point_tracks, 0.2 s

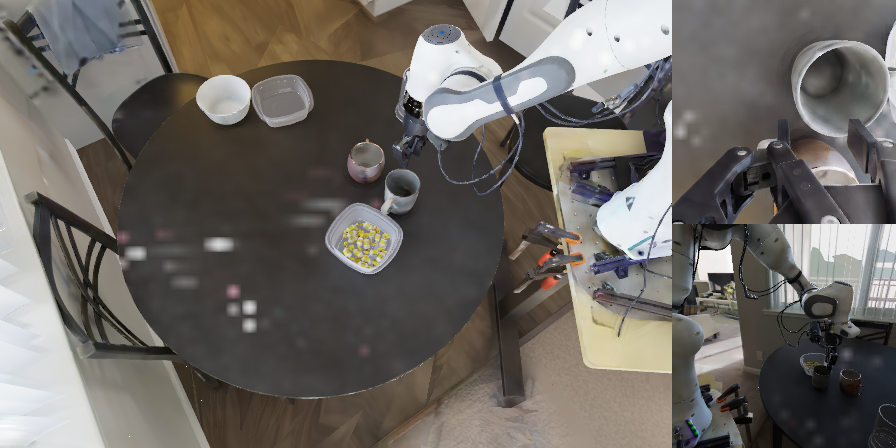R 183 -164 1082, -2 53 85, -69 61 -39, 46. Camera 1053, -1 -46 -89
0: (419.1, 122.3, 0.980)
1: (418.5, 150.3, 1.095)
2: (401.7, 165.0, 1.069)

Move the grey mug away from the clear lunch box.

0: (424.6, 122.4, 0.976)
1: (423.1, 149.5, 1.092)
2: (406.2, 164.1, 1.067)
